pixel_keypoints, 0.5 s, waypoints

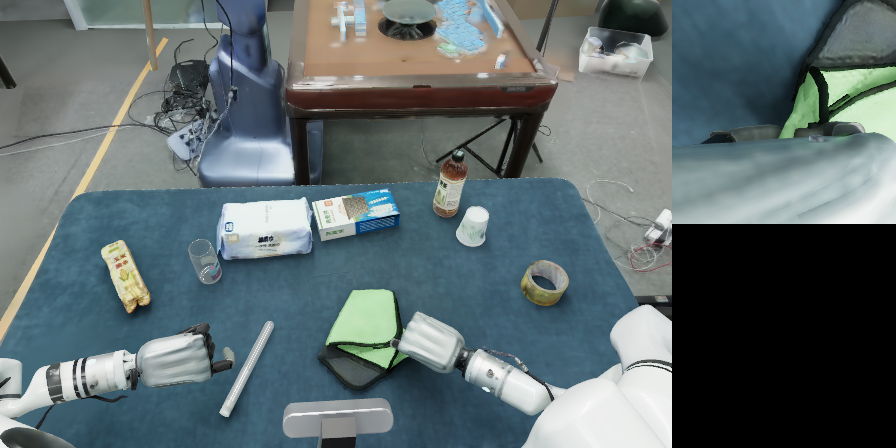R 155 258 916, -15 44 88, -88 -47 8, 0, tips 0 106 108, -12 115 137, -19 82 91, -37 86 78, -52 84 64. L -227 239 819, 25 8 97, 92 -33 -21, 43, tips -32 89 125, -30 124 156, -7 82 92, 3 93 75, 22 93 73. Camera 910, -1 -65 -76

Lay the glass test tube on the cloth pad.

R595669500581693500570684500t500500500i500500500 L358744532407719528380714529i500500500
